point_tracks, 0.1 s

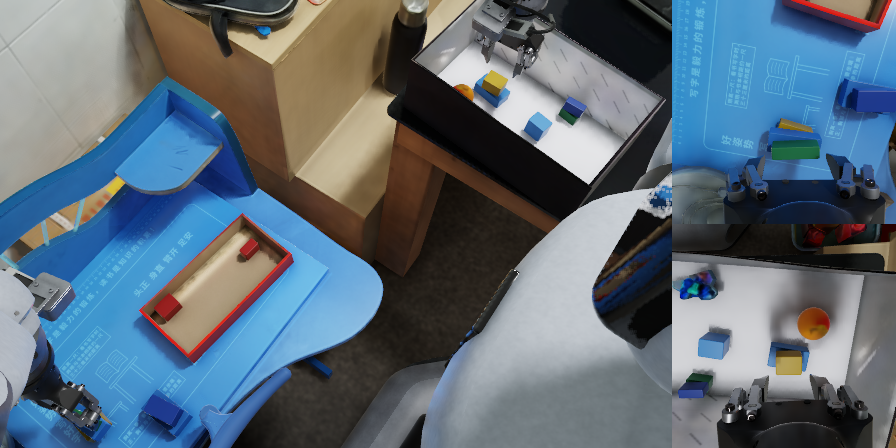R 270 -256 1030, 10 27 96, -80 -55 24, 48. L -356 260 856, -2 58 82, 92 33 -21, 70. Camera 912, 0 -41 -91
0: (514.1, 24.0, 0.915)
1: (519.9, 76.6, 1.022)
2: (483.8, 56.2, 1.038)
10: (41.4, 382.8, 0.758)
11: (100.9, 429.2, 0.847)
12: (45.8, 403.1, 0.865)

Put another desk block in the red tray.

0: (514.1, 24.0, 0.915)
1: (520.0, 76.6, 1.021)
2: (483.7, 56.2, 1.038)
10: (45.0, 384.4, 0.767)
11: (103.2, 429.7, 0.856)
12: (49.7, 404.5, 0.874)
